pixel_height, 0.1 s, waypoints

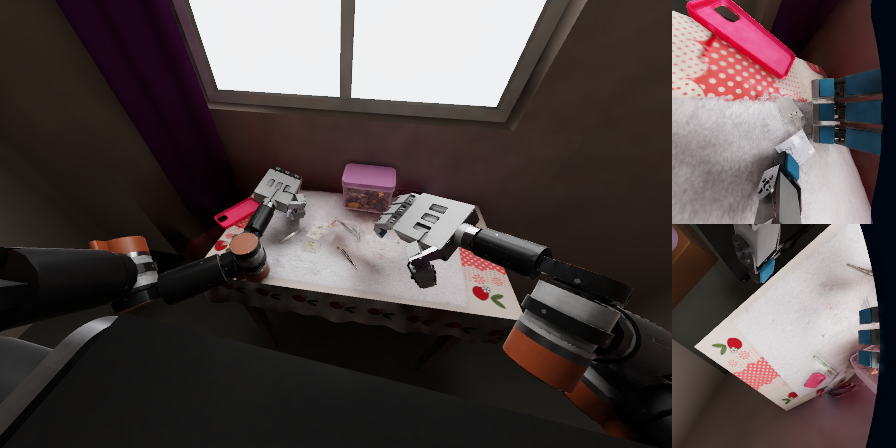R 193 443 311, 46 89 0, 6 -4 -100, 141, tips -102 -34 150, -164 -200 127, -134 -218 126, -104 -236 124. L -159 538 598, -26 95 19, -27 -26 92, 36, tips -100 68 134, -100 116 136, -72 131 133, -43 140 126. Base. Head 12 46. Camera 553, 0 72 69, 100 0 0

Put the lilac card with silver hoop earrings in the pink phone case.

R419260110500502501501t501500500m499499499r499499499 L291208015500499500504t500499501i500500500m500499500r500499500
